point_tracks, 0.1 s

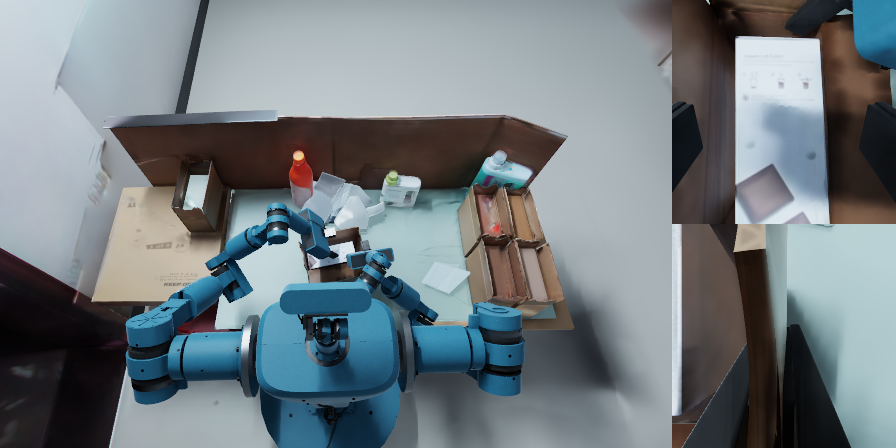R 99 114 1378, -10 3 99, 98 -17 11, 3. L -15 72 1302, 50 37 78, 21 83 -52, 72. Camera 1396, 1 -48 -88
0: (370.0, 257.9, 1.258)
1: (360.6, 256.6, 1.376)
2: (366.8, 255.5, 1.379)
10: (312.0, 232.9, 1.208)
11: (334.4, 257.3, 1.278)
12: (328.9, 233.8, 1.326)

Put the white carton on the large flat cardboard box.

0: (370.0, 258.5, 1.260)
1: (361.0, 257.4, 1.378)
2: (366.5, 256.3, 1.380)
10: (316.7, 230.7, 1.239)
11: (338.2, 255.1, 1.308)
12: (332.7, 232.6, 1.357)
